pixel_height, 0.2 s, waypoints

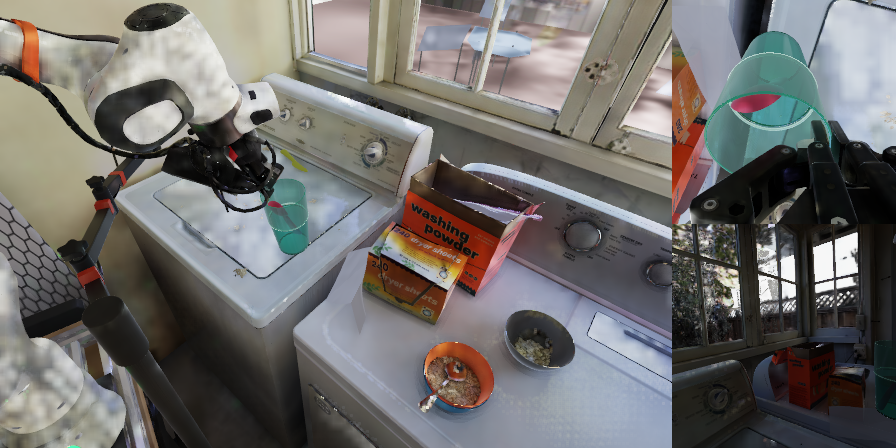R -134 424 571, 21 93 29, -87 4 48, 5. Camera 685, 0 67 74, 100 0 0

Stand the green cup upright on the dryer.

R284195272499510501495
